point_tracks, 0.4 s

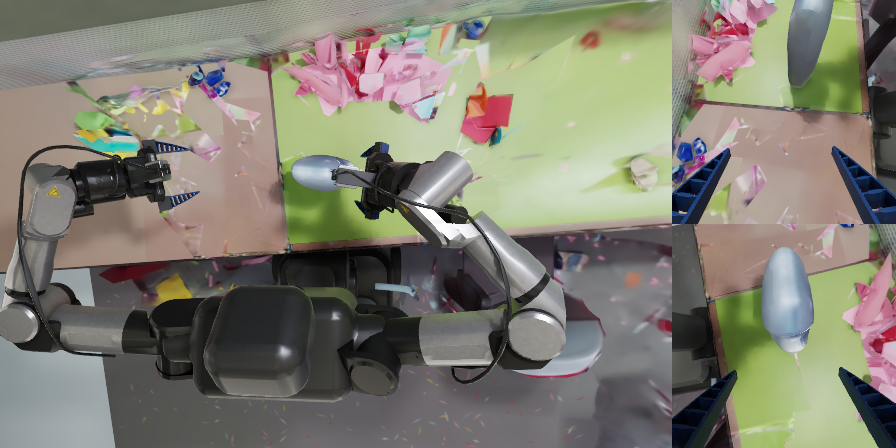R 60 -103 870, -37 -17 92, 13 -98 -13, 100. L -357 -127 916, 71 -22 67, 21 97 10, 100. Camera 1168, -12 9 -99
0: (387.6, 182.8, 0.760)
1: (358.5, 205.2, 0.877)
2: (365.6, 153.0, 0.862)
10: (135.9, 178.8, 0.835)
11: (194.7, 196.1, 0.922)
12: (182.3, 147.2, 0.910)

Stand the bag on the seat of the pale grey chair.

0: (381.8, 178.1, 0.758)
1: (354.1, 202.3, 0.876)
2: (359.4, 149.6, 0.861)
10: (136.0, 178.8, 0.836)
11: (194.8, 196.3, 0.922)
12: (182.3, 147.1, 0.910)
